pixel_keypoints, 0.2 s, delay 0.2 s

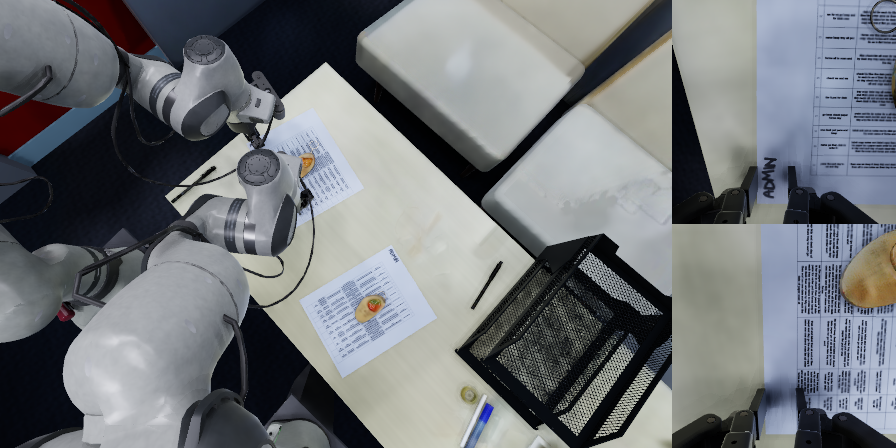R -114 -27 858, 3 17 98, 85 -52 7, 28. L -222 -229 897, 3 21 98, 53 82 -19, 29. Camera 852, 0 -19 -98

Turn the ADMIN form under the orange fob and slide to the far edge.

R453465501455488501467475501 L407346502424388502416372500
